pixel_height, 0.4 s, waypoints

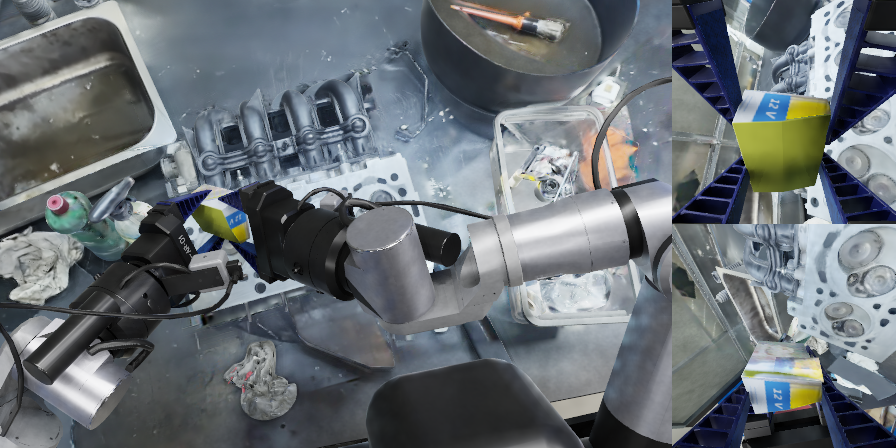R -139 708 231, -65 61 44, 15 68 -72, 61. L -167 733 250, 46 45 76, 27 75 -61, 60. Camera 1034, 0 95 30, 100 0 0

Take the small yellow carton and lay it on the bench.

R232220327500500500542 L215212301500500500496
